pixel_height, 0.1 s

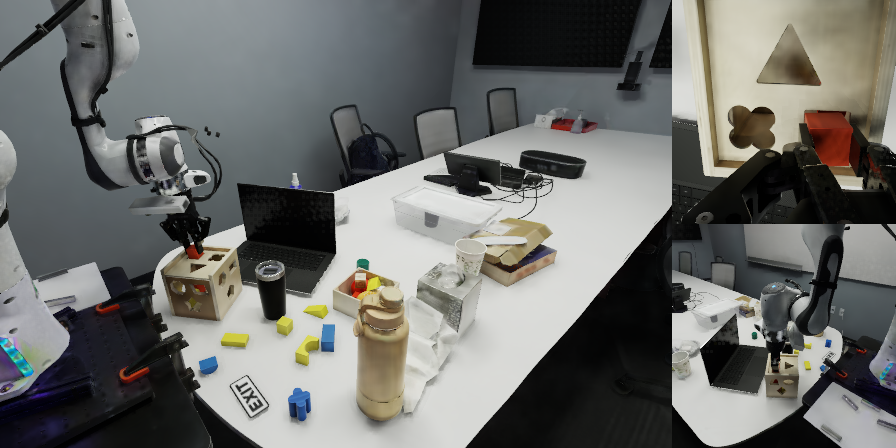R -389 476 842, 10 99 -2, -98 10 17, 29. Camera 629, -1 44 90, 100 2 0

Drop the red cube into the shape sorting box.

R194249153500500500471
